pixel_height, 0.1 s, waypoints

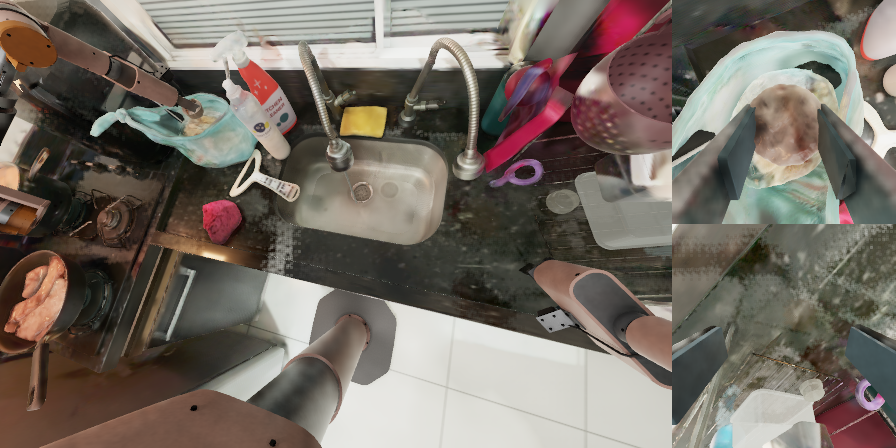R 276 495 -4, 6 96 26, -62 -17 77, 78. L -493 439 469, 17 95 26, 84 0 -54, 35. Camera 752, -20 95 25, 98 20 0

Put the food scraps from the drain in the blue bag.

R549290257 L191108303500501500489
